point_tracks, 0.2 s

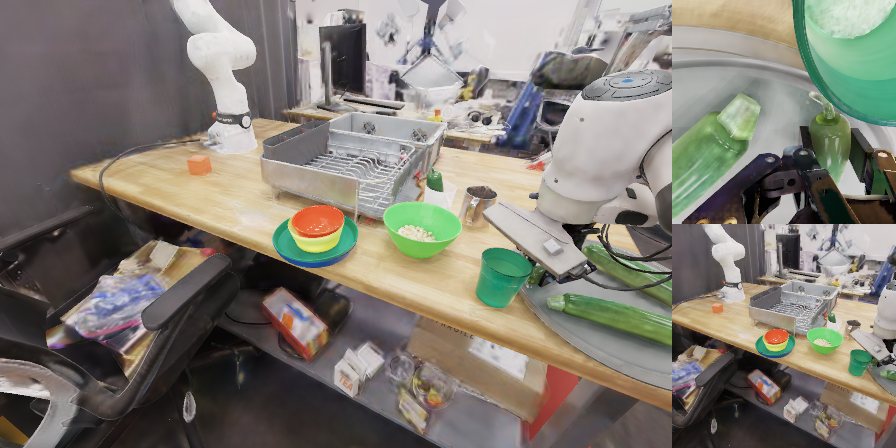R 372 92 545, 19 70 69, -35 -61 71, 31. Camera 390, 1 -84 -54
0: (558.5, 229.2, 0.462)
1: (549.1, 284.1, 0.527)
2: (525.9, 264.0, 0.563)

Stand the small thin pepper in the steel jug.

0: (571.8, 216.2, 0.438)
1: (560.4, 275.6, 0.502)
2: (535.5, 255.6, 0.538)
